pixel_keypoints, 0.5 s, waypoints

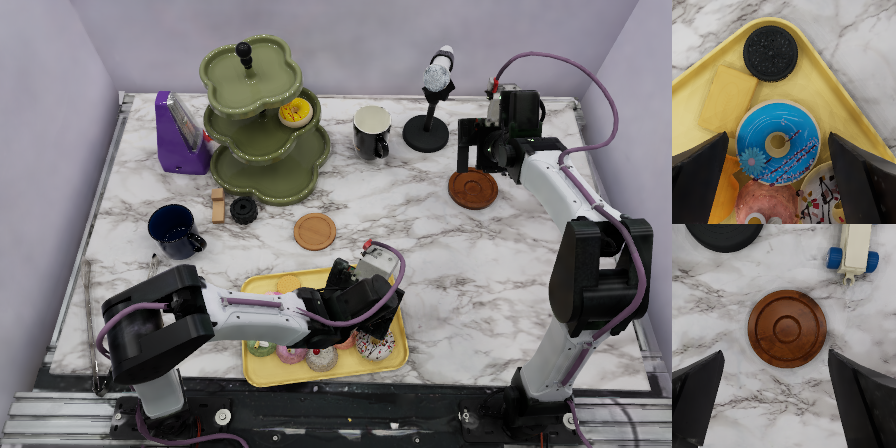R 295 -130 1033, -3 -25 97, 100 -4 2, 86. L 54 150 981, 36 -21 91, 87 42 -24, 83. Camera 955, 0 -51 -86

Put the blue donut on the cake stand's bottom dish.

R666416500620405500671402500 L506654500543627504513606495
